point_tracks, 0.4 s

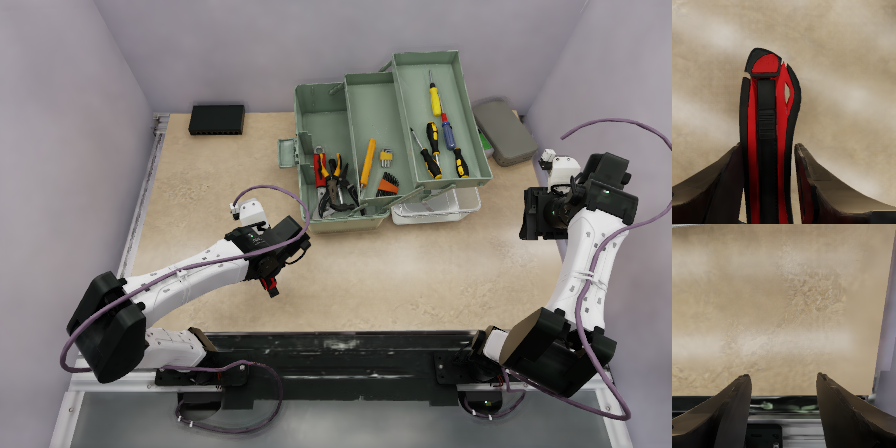R 419 15 856, -1 1 100, 100 -1 1, 46. L -177 86 943, -33 -11 94, 89 -37 27, 37. Camera 972, 0 -48 -88
0: (569.4, 231.9, 0.736)
1: (520.5, 231.2, 0.856)
2: (552.0, 231.1, 0.856)
10: (268.2, 273.0, 0.831)
11: (270.8, 256.7, 0.951)
12: (247.5, 266.4, 0.936)

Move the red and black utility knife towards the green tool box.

0: (569.4, 231.9, 0.736)
1: (520.2, 231.2, 0.856)
2: (552.3, 231.0, 0.856)
10: (296.5, 274.2, 0.836)
11: (287.5, 257.7, 0.950)
12: (279.8, 261.6, 0.945)
